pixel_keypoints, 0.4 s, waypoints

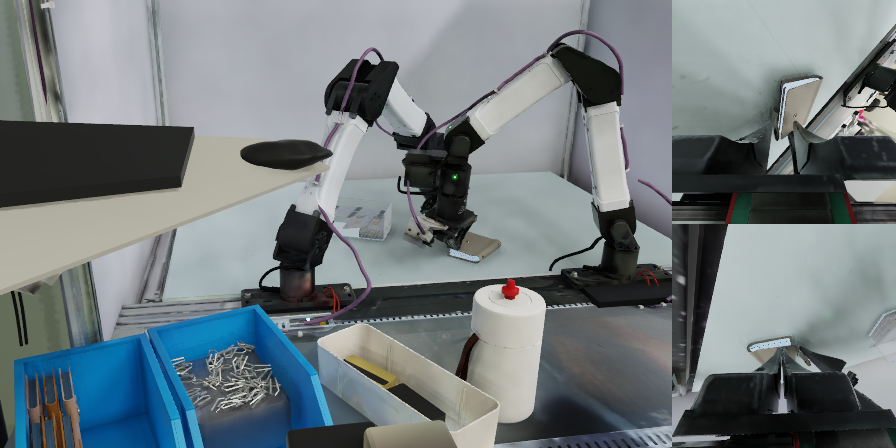R 245 44 1335, -2 86 51, -73 -36 58, 0. L 257 24 1396, 55 83 8, 71 -41 -58, 31. Camera 534, 0 -94 -35

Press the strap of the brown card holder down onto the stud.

R628464504626543503618537503 L593439491634500491618513490
